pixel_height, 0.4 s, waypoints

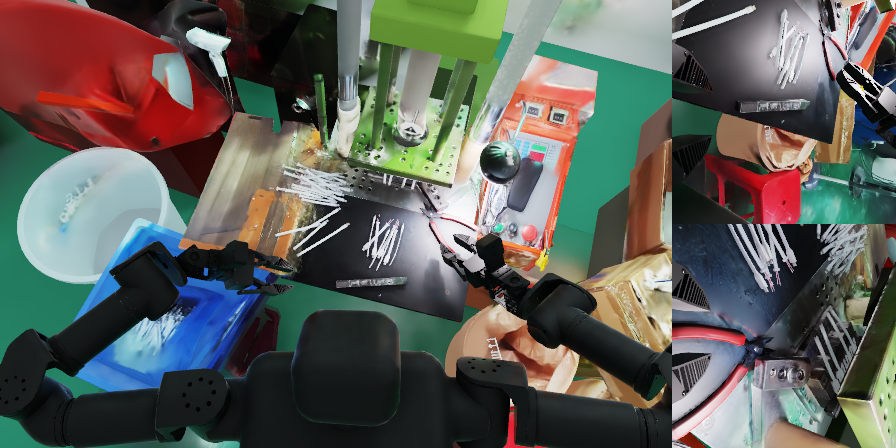R 271 1102 383, -43 58 69, 84 -2 54, 35. L -131 1042 279, 82 57 0, -1 0 -100, 36. Camera 1146, -2 93 37, 100 2 0

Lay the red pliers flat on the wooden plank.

R444241019499504502501 L287278104500500500502
